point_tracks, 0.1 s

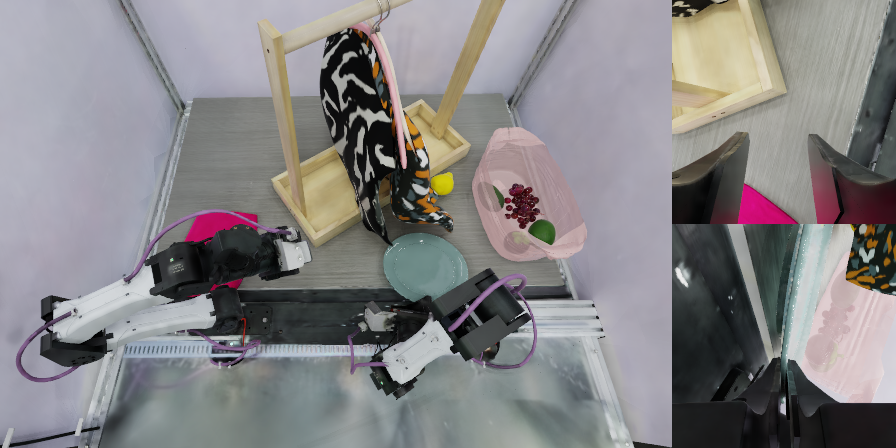R 217 189 864, 16 -57 81, 4 -81 -58, 3. L -98 57 769, 71 -15 69, 26 96 -6, 41. Camera 902, -1 -46 -89
0: (426.7, 341.7, 0.767)
1: (423.6, 304.0, 0.870)
2: (425.4, 297.5, 0.857)
10: (242.6, 262.6, 0.686)
11: (295.0, 263.7, 0.767)
12: (287.9, 236.9, 0.771)

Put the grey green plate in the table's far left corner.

0: (425.6, 358.5, 0.742)
1: (416.7, 317.4, 0.847)
2: (417.9, 311.7, 0.835)
10: (242.9, 266.4, 0.671)
11: (295.9, 266.3, 0.753)
12: (290.0, 238.9, 0.752)
